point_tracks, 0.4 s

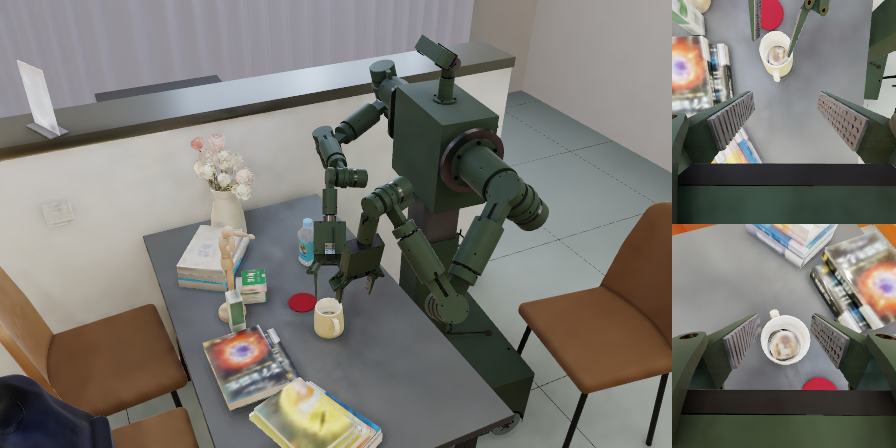R -19 207 1767, -1 100 -5, -100 -1 -3, 62. L 46 187 1643, -11 66 74, 91 -24 34, 76. Camera 1302, 0 -83 -56
0: (329.5, 254.4, 1.773)
1: (343.6, 296.6, 1.768)
2: (314.8, 296.5, 1.766)
10: (359.3, 267.1, 1.554)
11: (369.3, 289.8, 1.660)
12: (336.8, 299.7, 1.627)

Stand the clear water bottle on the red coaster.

0: (332.7, 250.2, 1.785)
1: (347.7, 291.7, 1.783)
2: (319.4, 292.3, 1.782)
10: (359.3, 267.1, 1.554)
11: (369.4, 289.8, 1.660)
12: (336.7, 299.8, 1.627)
